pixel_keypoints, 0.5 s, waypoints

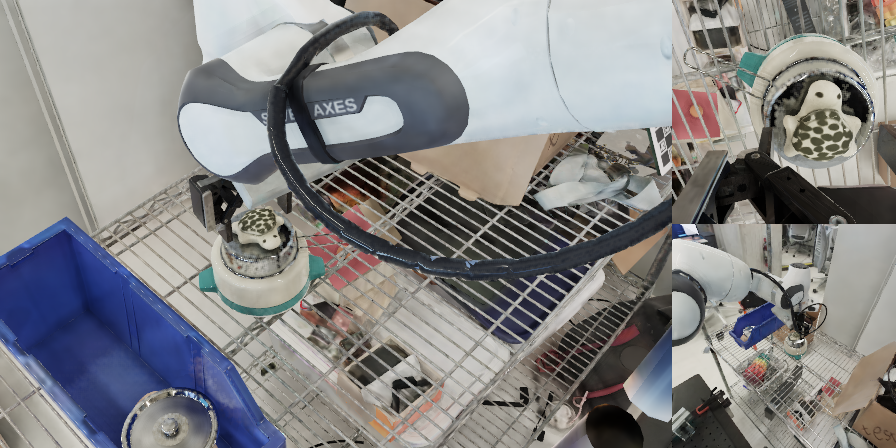R -96 -4 840, -6 64 76, -81 42 -41, 77. Camera 718, 0 -68 -73

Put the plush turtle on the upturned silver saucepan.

R427307399466411412391463408
